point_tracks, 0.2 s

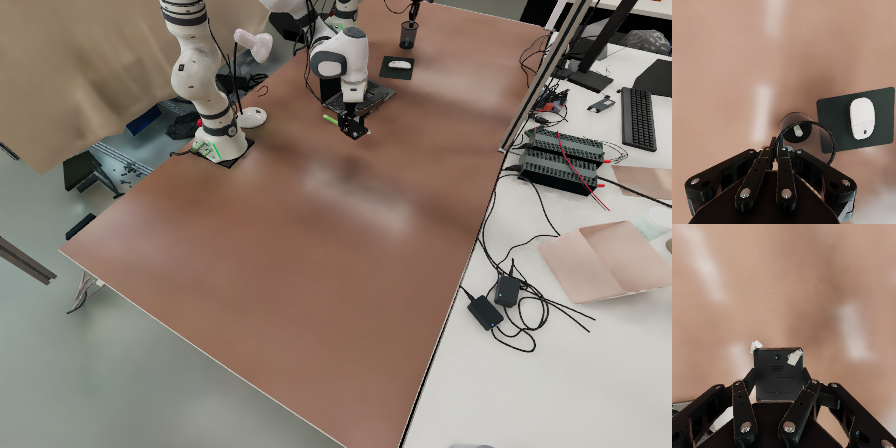R 70 -361 1184, 5 57 82, -75 56 -34, 72. L 398 -1044 1621, 0 58 82, -39 75 -53, 6. Camera 878, -2 -56 -83
0: (354.4, 101.6, 1.085)
1: (363.1, 124.1, 1.199)
2: (345.5, 135.2, 1.168)
10: (416.8, -2.1, 1.523)
11: (411.3, 25.8, 1.614)
12: (412.6, 23.7, 1.628)

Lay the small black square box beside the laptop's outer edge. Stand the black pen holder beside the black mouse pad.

0: (360.8, 103.1, 1.117)
1: (363.6, 127.0, 1.226)
2: (354.8, 133.3, 1.206)
10: (415.7, 2.8, 1.543)
11: (410.6, 29.6, 1.638)
12: (411.7, 28.0, 1.648)
